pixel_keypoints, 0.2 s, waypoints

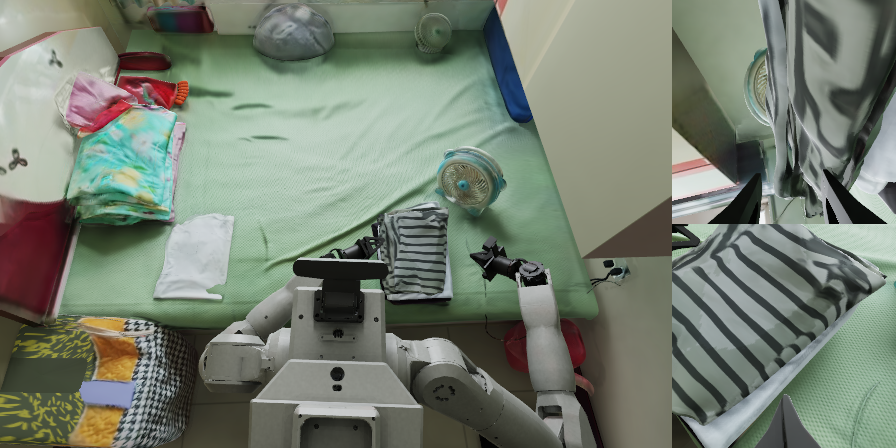R 459 109 1347, -58 -21 79, 69 -64 34, 0. L 158 66 1441, 87 -35 34, -21 35 91, 35. Camera 1468, 1 -46 -89

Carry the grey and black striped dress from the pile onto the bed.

R668564500 L517545499542530503549522497
